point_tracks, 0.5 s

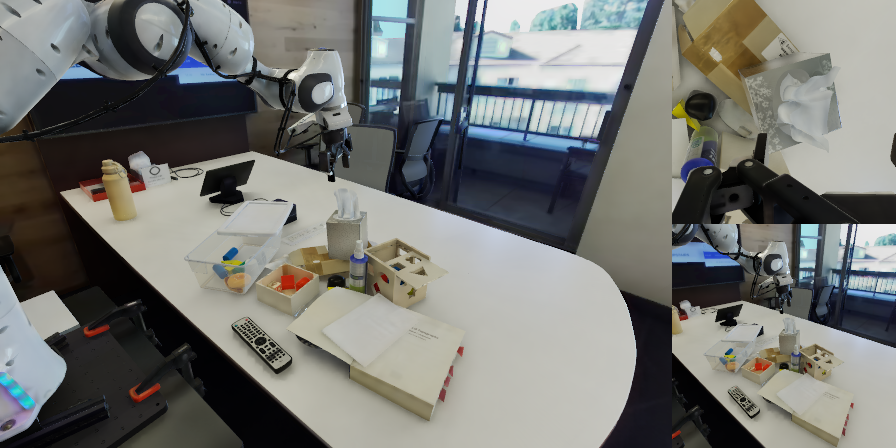R 10 -149 1049, 12 80 59, 48 -56 67, 88. Camera 645, -1 -90 -43
0: (334.4, 136.8, 0.979)
1: (330.5, 183.2, 1.013)
2: (347.4, 166.4, 1.085)

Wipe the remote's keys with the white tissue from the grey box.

0: (336.2, 137.5, 0.992)
1: (331.6, 183.2, 1.026)
2: (349.5, 167.1, 1.097)
